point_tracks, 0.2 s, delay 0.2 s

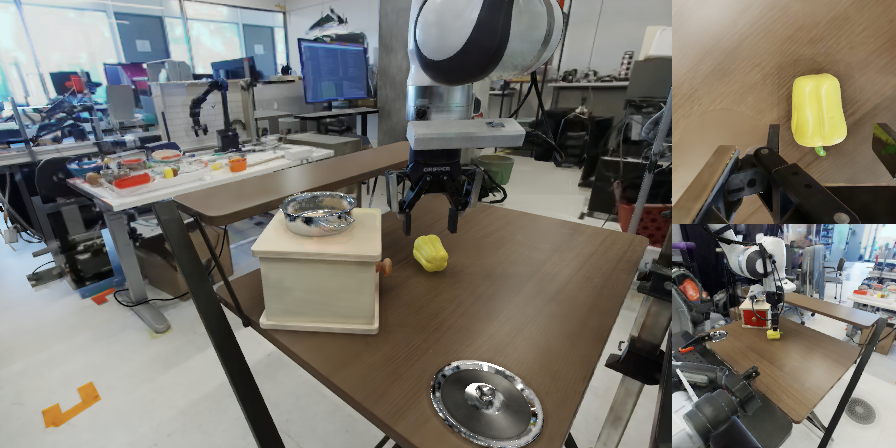R 150 9 569, 4 93 37, -100 6 -4, 70. Camera 287, -4 -93 -37
0: (434.5, 154.8, 0.525)
1: (457.0, 228.2, 0.571)
2: (401.8, 231.4, 0.567)

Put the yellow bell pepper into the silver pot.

0: (435.3, 157.1, 0.524)
1: (458.0, 230.3, 0.570)
2: (402.7, 233.6, 0.566)
